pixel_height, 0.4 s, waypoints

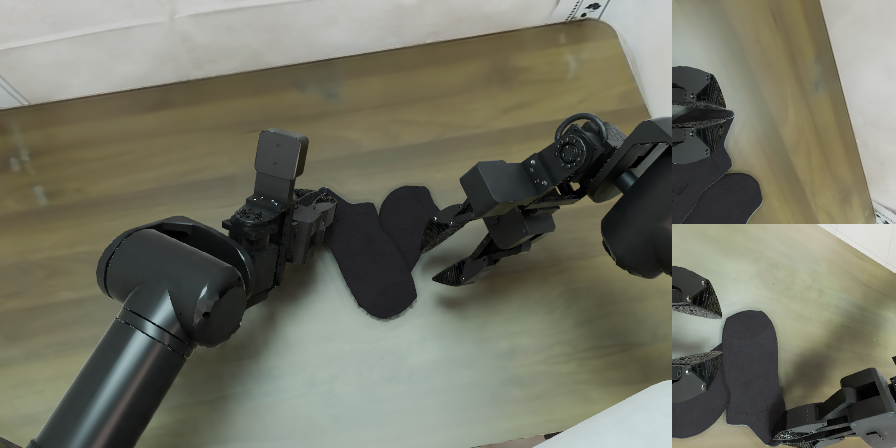R 123 811 298, -55 82 -15, -36 -7 93, 33. L -23 841 402, 29 71 64, 94 -8 -33, 9. Camera 880, 0 92 40, 100 0 0

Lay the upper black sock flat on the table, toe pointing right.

R423220072498543500501 L212219059501444499491
